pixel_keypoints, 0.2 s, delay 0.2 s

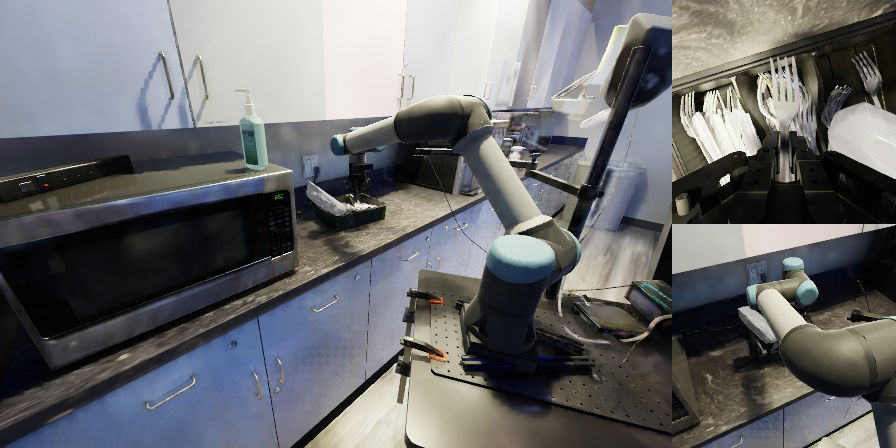R 100 -130 1266, 3 94 34, -96 12 -24, 9. Camera 519, 0 -91 -41

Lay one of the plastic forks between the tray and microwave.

R509422404510463403506463413
